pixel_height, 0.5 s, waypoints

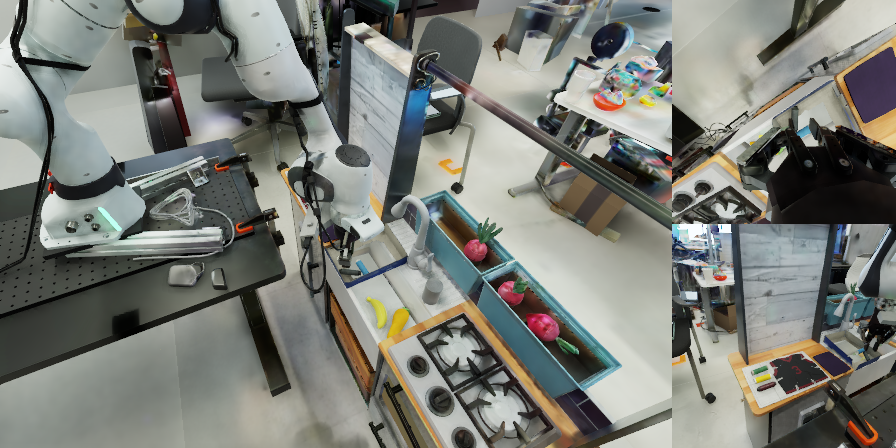R 27 759 568, -1 100 1, 14 0 99, 30. Camera 811, 0 74 68, 100 0 0

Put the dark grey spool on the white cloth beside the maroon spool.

R349263040499502499499
